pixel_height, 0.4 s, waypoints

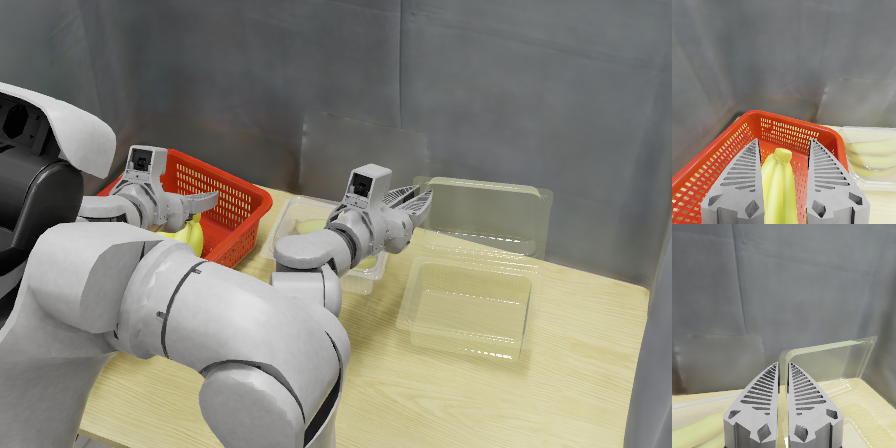R 134 872 994, 54 31 78, 84 -10 -54, 15. L -249 918 1050, 19 54 82, 98 0 -22, 87. Camera 1062, 0 68 73, 100 0 0

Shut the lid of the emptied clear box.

R417206184517500495485 L177187182500500500503
